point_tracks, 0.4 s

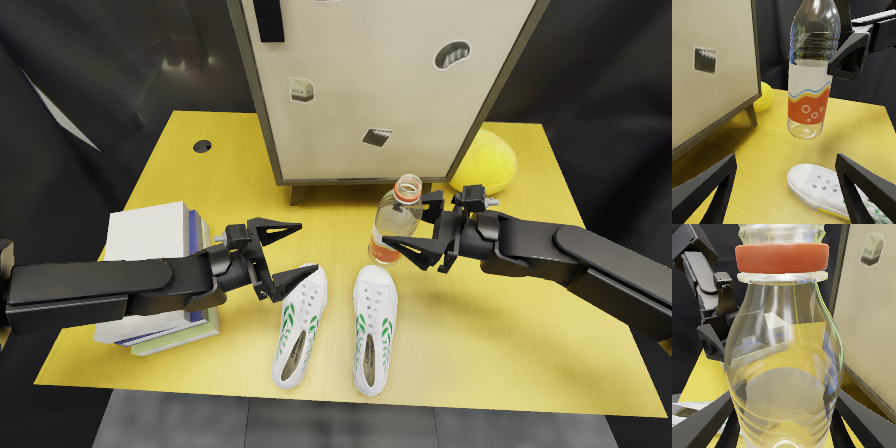R 89 -2 456, -96 -20 21, 28 -83 48, 59. L -54 39 489, 92 -29 25, 38 80 -47, 77. Base. Camera 651, 1 -50 -87
0: (477.0, 239.6, 0.431)
1: (388.9, 245.2, 0.437)
2: (398.8, 202.0, 0.475)
10: (228.7, 271.8, 0.458)
11: (313.3, 273.7, 0.466)
12: (293.8, 223.9, 0.511)
base: (0.000, 0.000, 0.000)

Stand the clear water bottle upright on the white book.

0: (444.0, 214.1, 0.442)
1: (361.6, 233.0, 0.437)
2: (363.9, 190.9, 0.474)
10: (228.7, 272.0, 0.458)
11: (313.2, 273.7, 0.466)
12: (293.9, 224.2, 0.511)
base: (0.000, 0.000, 0.001)
